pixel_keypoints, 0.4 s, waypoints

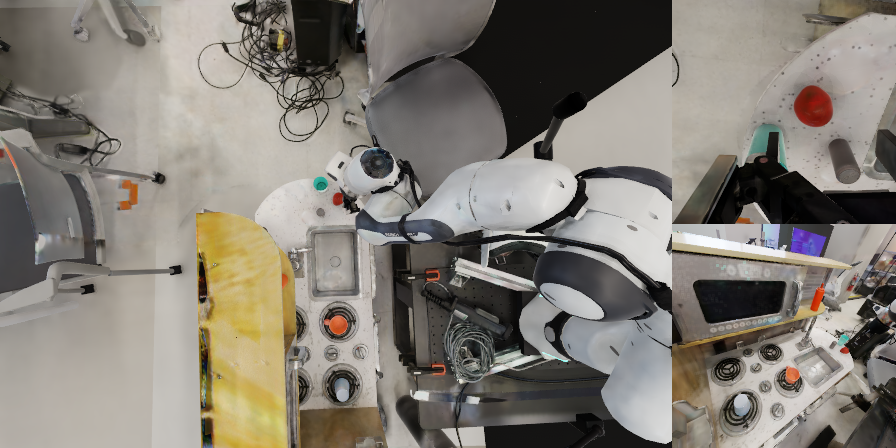R 24 -93 984, -17 9 98, 19 98 -6, 74. Camera 1078, 0 -6 -100

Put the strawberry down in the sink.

R511450585501438575507482575
